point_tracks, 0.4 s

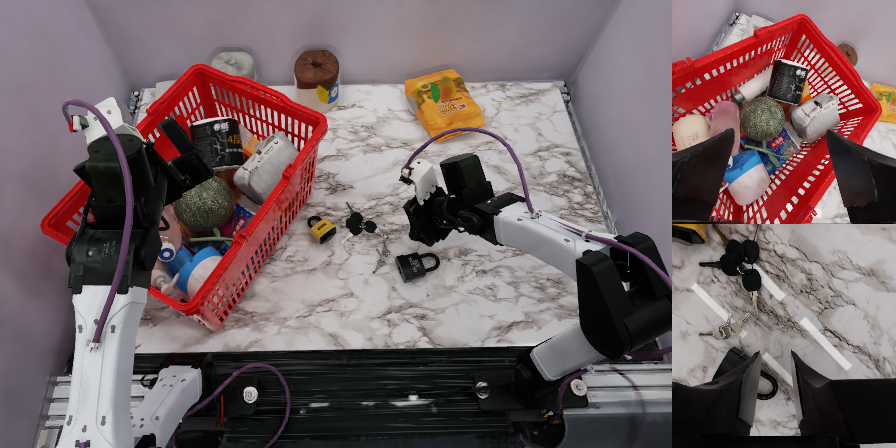R 170 4 998, -51 0 86, 65 -65 39, 34. L -263 -90 747, -18 -61 77, 90 -42 -13, 104. Camera 938, 0 -49 -87
0: (460.1, 226.2, 0.895)
1: (410.0, 234.7, 0.988)
2: (425.1, 217.6, 1.009)
10: (158.5, 211.7, 0.655)
11: (201.4, 148.5, 0.739)
12: (133.4, 183.3, 0.755)

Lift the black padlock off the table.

0: (436.3, 223.9, 0.922)
1: (387.9, 237.4, 1.008)
2: (399.5, 218.5, 1.031)
